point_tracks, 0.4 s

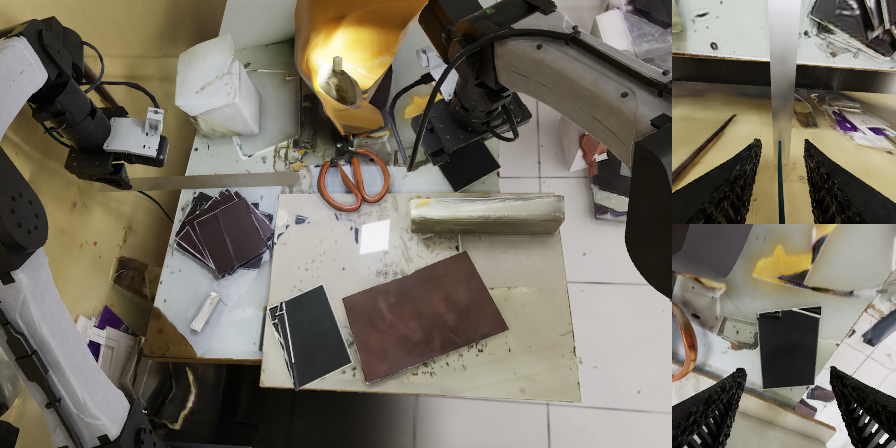R 175 -113 753, 8 27 96, 91 -42 5, 90. L -316 -79 826, 16 45 88, -5 89 -45, 45. Camera 690, -15 -43 -89
0: (478.0, 99.1, 0.638)
1: (427.0, 158.3, 0.751)
2: (498.7, 125.1, 0.756)
10: (81.3, 122.7, 0.720)
11: (121.5, 190.3, 0.811)
12: (131.1, 153.6, 0.840)

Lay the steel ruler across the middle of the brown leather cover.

0: (478.7, 113.1, 0.661)
1: (432.5, 173.5, 0.771)
2: (501.7, 142.1, 0.775)
10: (93.7, 137.9, 0.753)
11: (131.3, 200.6, 0.845)
12: (140.2, 165.1, 0.873)
